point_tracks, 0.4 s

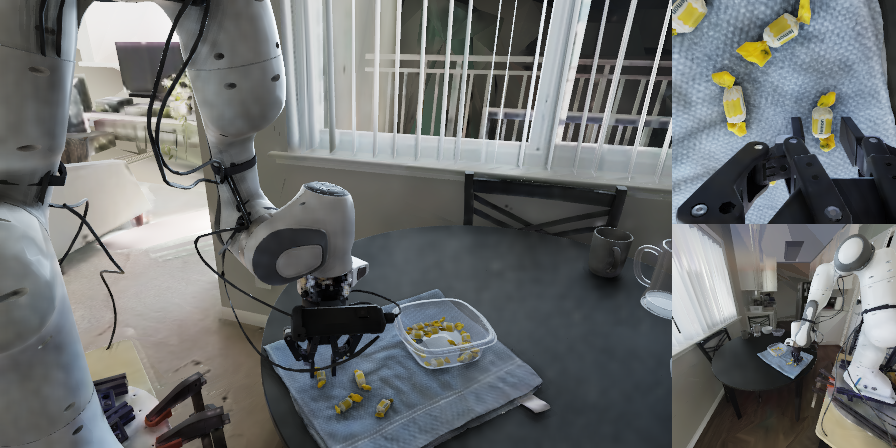R -24 259 805, -2 91 41, -99 4 -14, 31. Camera 602, 0 -91 -42
0: (323.3, 313.6, 0.755)
1: (336.7, 368.0, 0.809)
2: (308.3, 370.3, 0.802)

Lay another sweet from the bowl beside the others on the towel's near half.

0: (323.0, 298.1, 0.743)
1: (337.6, 354.2, 0.797)
2: (307.1, 356.8, 0.789)
